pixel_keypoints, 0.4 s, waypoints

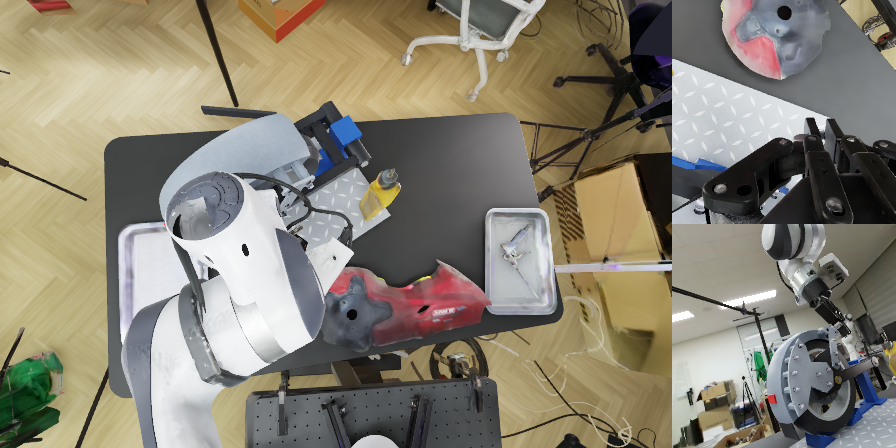R -89 99 585, 7 33 94, -59 78 -23, 12. Camera 904, 13 -17 -98

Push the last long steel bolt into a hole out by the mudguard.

R474478432485517440476527445
